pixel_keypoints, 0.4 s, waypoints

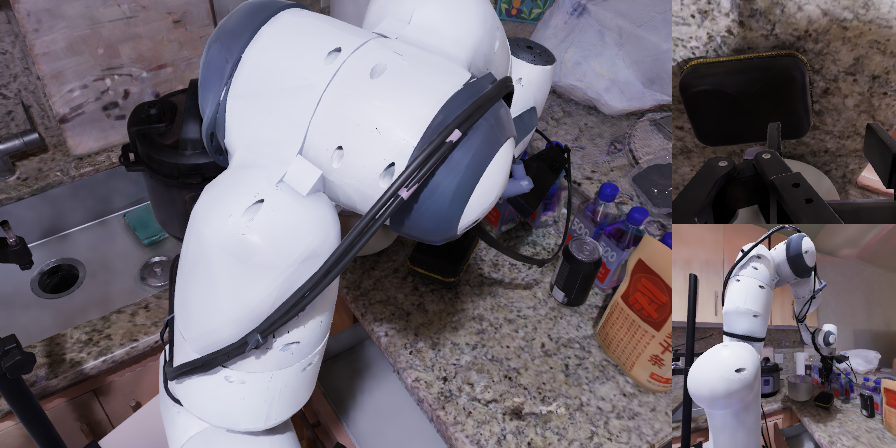R 199 2 1038, -10 62 78, -60 59 -54, 55. Camera 921, 0 -69 -72

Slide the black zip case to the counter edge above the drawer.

R658406528641457529620499524
